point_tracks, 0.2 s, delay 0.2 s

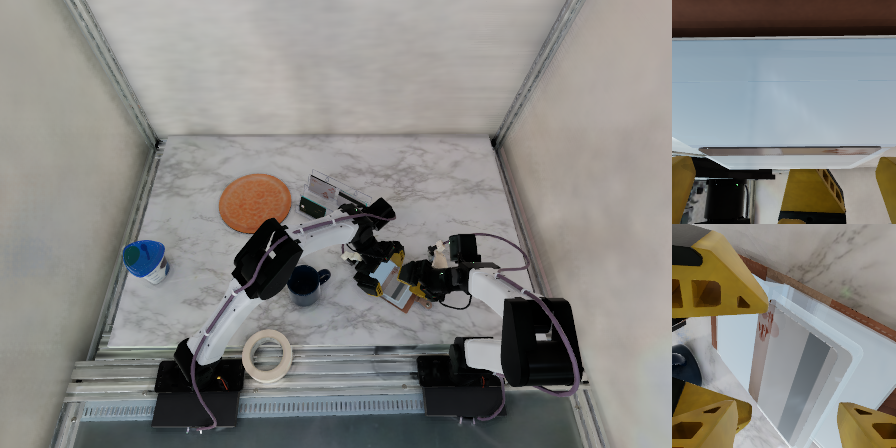R 184 154 997, -65 17 74, 69 56 47, 50. L 143 144 1013, 51 71 49, 57 -70 42, 92. Camera 970, 2 -51 -86
0: (445.8, 280.0, 0.908)
1: (398.3, 276.3, 0.981)
2: (414.2, 289.3, 1.013)
10: (368.6, 247.6, 0.955)
11: (400.2, 262.4, 1.037)
12: (378.8, 294.6, 0.990)

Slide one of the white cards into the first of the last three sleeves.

0: (446.0, 280.8, 0.908)
1: (398.7, 277.4, 0.982)
2: (415.0, 290.8, 1.013)
10: (364.4, 245.4, 0.958)
11: (396.7, 260.8, 1.038)
12: (375.0, 292.5, 0.991)
